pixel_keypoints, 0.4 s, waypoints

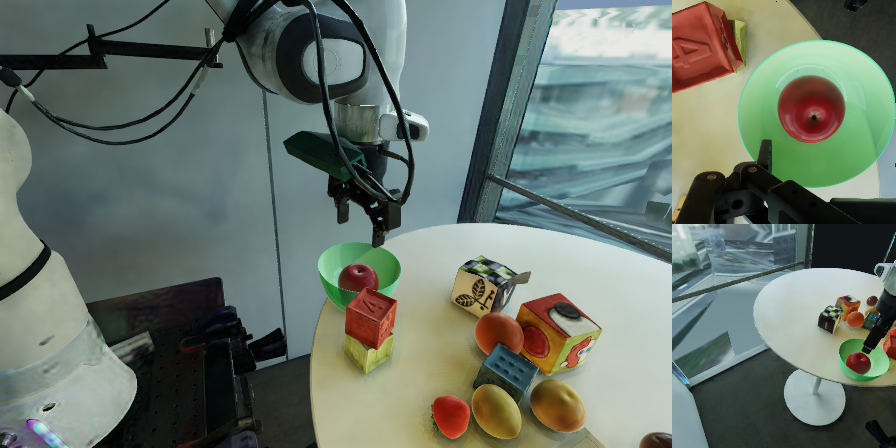R 39 17 545, -2 87 50, -60 -41 69, 87. Camera 429, 2 -87 -48

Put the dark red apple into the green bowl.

R530416503548538494506497503
